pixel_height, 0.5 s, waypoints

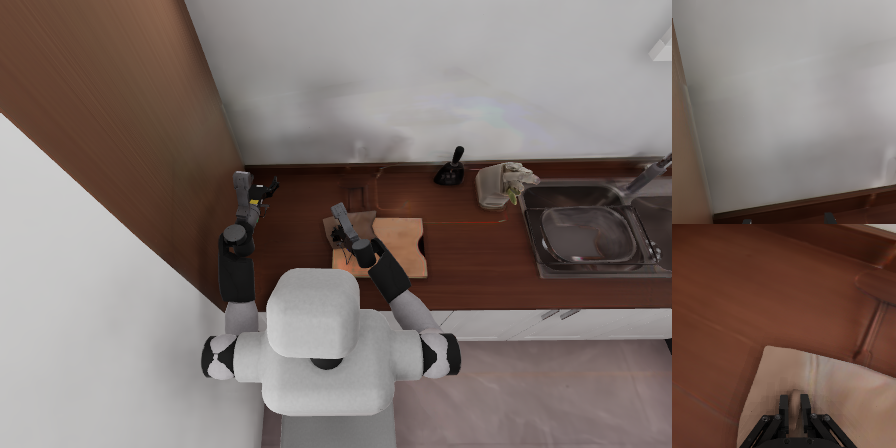R -24 1215 657, -33 65 68, 90 -1 45, 11. L -261 964 708, 12 23 97, 99 2 -13, 70. Camera 1255, -2 87 49, 100 2 0

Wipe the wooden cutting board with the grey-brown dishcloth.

R346229037500506500489
